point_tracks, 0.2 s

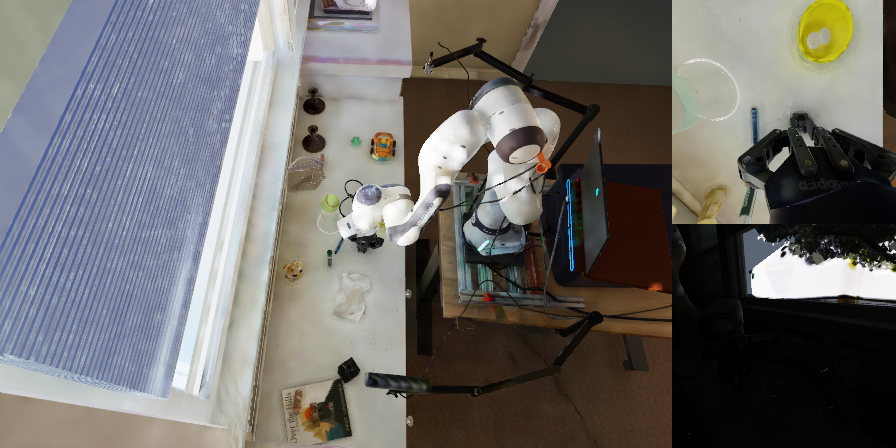R 95 78 1505, 1 46 89, 92 34 -18, 24. Camera 1394, 0 -46 -89
0: (365.0, 230.9, 1.398)
1: (357.3, 244.0, 1.509)
2: (369.0, 248.4, 1.501)

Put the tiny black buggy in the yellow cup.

0: (365.1, 230.3, 1.397)
1: (360.6, 244.6, 1.505)
2: (365.9, 246.6, 1.502)
